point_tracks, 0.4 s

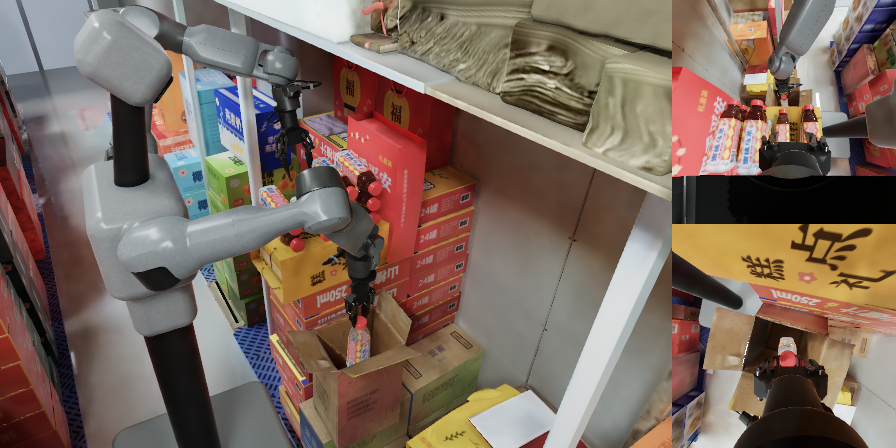R 66 283 1417, 0 83 56, 74 -38 56, 38. L -102 -145 1376, 18 95 27, -86 29 -42, 65. Camera 1428, 0 -83 -55
0: (360.2, 290.5, 1.350)
1: (351.8, 327.0, 1.400)
2: (366.1, 317.1, 1.433)
10: (290.8, 129.6, 1.343)
11: (285.8, 176.1, 1.358)
12: (312.9, 168.7, 1.394)

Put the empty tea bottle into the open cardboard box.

0: (360.3, 297.5, 1.363)
1: (353.6, 332.5, 1.416)
2: (364.8, 324.7, 1.442)
10: (290.8, 129.6, 1.343)
11: (285.8, 176.1, 1.357)
12: (313.0, 168.7, 1.394)
